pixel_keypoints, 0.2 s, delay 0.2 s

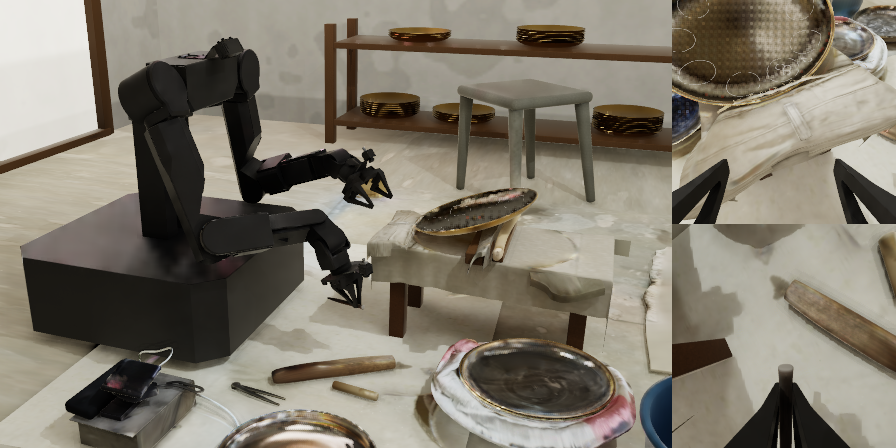R 49 195 1848, 39 90 20, -69 43 -58, 9. L 119 -67 2036, 69 65 -33, -65 34 -68, 81. Camera 963, 0 -94 -34

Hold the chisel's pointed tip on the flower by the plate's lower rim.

R485504475522547479519555482 L522410482531458474555455467
